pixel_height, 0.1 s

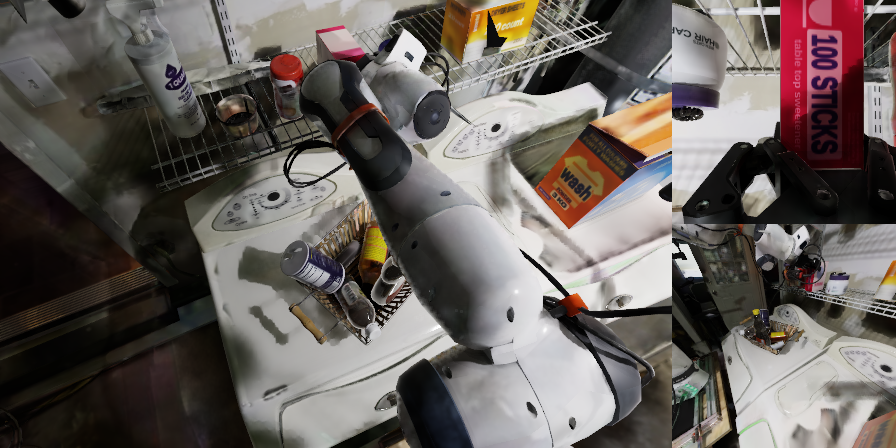R 19 493 674, -36 38 86, -92 1 -39, 56. Camera 909, 0 87 50, 100 0 0

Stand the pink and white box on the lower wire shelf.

R343064409500501500460
